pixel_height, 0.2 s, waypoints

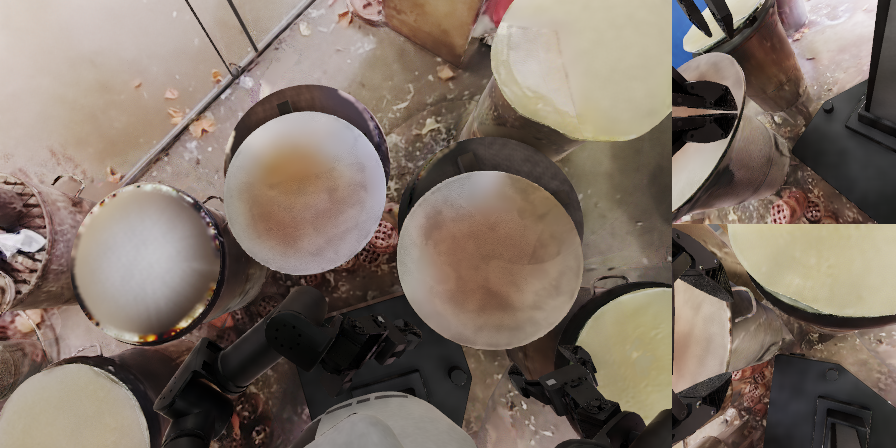R 324 918 -178, -4 97 23, -92 5 -39, 92. L 74 905 -134, 54 84 -3, -62 42 66, 0. Camera 967, -11 99 11, 99 11 0

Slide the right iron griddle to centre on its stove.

R535355049500500500500 L415332060500500500500
